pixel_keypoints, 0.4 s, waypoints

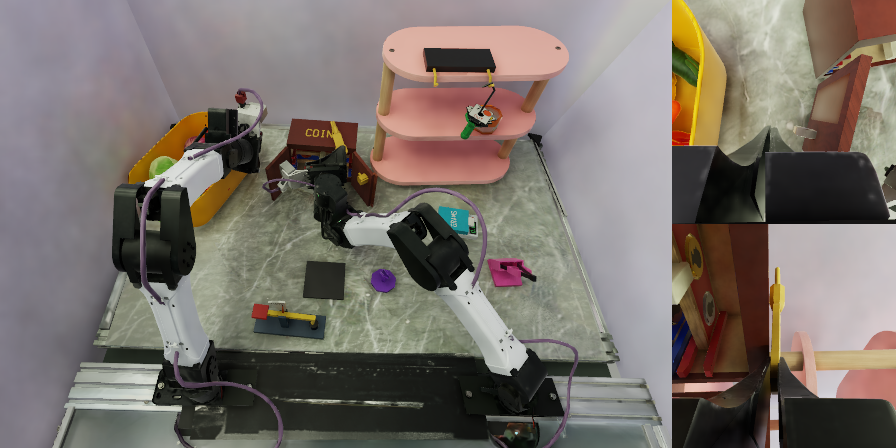R 9 -185 969, -2 -87 50, -5 -50 -87, 6. L -203 -158 976, 22 -26 94, 96 24 -16, 0. Camera 846, 1 -55 -83

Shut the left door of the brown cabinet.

R506437471505380466504373472
